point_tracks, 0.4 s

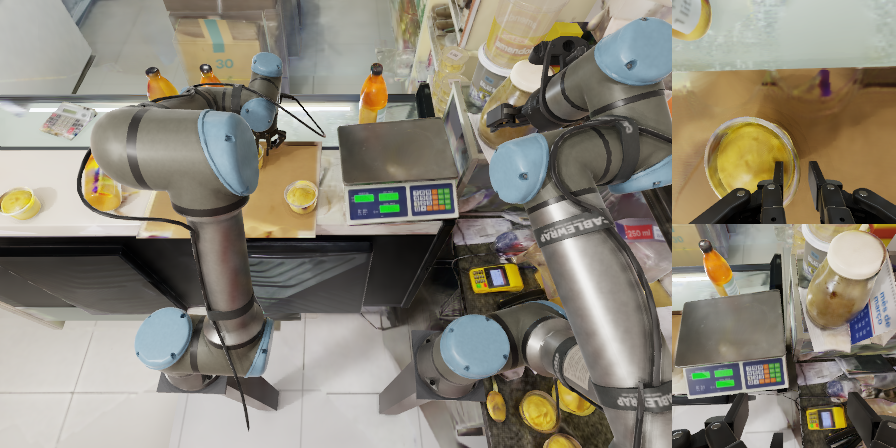R 353 -189 730, 3 1 100, 100 2 -3, 88. L -229 -229 1158, -19 50 85, 98 9 17, 26. Camera 956, 1 -51 -86
0: (549.1, 108.5, 0.610)
1: (488.0, 127.5, 0.731)
2: (543.3, 128.5, 0.729)
10: (263.8, 122.6, 1.056)
11: (270.1, 151.6, 1.162)
12: (255.1, 149.7, 1.154)

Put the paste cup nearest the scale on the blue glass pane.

10: (263.6, 125.3, 1.065)
11: (265.7, 153.3, 1.168)
12: (259.2, 152.5, 1.165)
